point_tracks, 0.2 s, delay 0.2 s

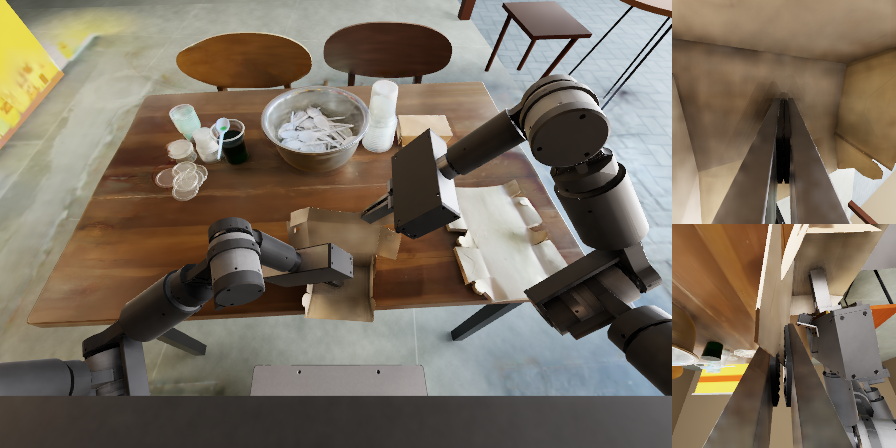R 64 -17 536, -61 41 68, -8 82 -56, 2. L 0 124 637, 48 36 80, 87 -20 -44, 0. Base. Head 0 56. Camera 618, -1 -55 -83
0: (423.0, 182.3, 0.454)
1: (370.4, 210.3, 0.542)
2: (370.2, 219.7, 0.530)
10: (305.2, 267.0, 0.542)
11: (340.2, 279.6, 0.633)
12: (332.2, 280.7, 0.642)
base: (0.000, 0.000, 0.000)
head: (0.000, 0.977)

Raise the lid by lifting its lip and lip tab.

0: (423.0, 182.5, 0.454)
1: (370.3, 204.4, 0.549)
2: (370.0, 226.0, 0.522)
10: (305.2, 267.0, 0.542)
11: (340.1, 279.7, 0.633)
12: (332.2, 280.7, 0.642)
